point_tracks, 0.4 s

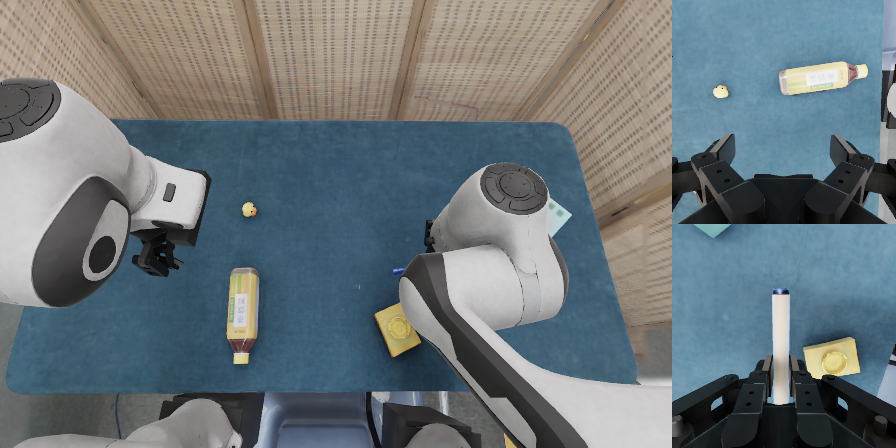R 183 76 689, -2 35 94, 18 92 -34, 14. L -243 18 576, -1 32 95, -12 94 -32, 85. Camera 863, 1 -35 -94
0: (451.8, 245.0, 0.576)
1: (429.6, 255.3, 0.694)
2: (434.3, 272.3, 0.683)
10: (146.8, 208.2, 0.462)
11: (174.6, 267.6, 0.559)
12: (191.3, 204.9, 0.593)

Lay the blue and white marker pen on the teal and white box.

0: (509.7, 209.1, 0.606)
1: (480.8, 228.2, 0.722)
2: (483.3, 237.9, 0.714)
